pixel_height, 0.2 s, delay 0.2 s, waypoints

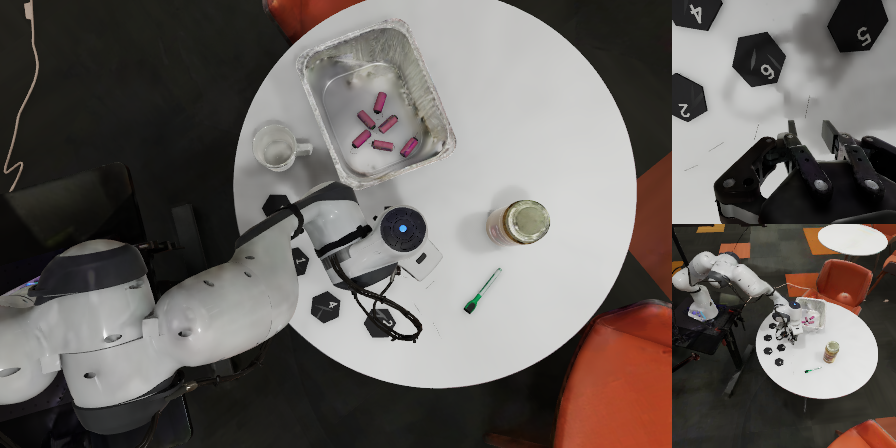R 111 1149 65, 3 100 0, -3 1 100, 37. Camera 1207, 0 100 9, 100 0 0

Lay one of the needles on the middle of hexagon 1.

R386241043500500503499
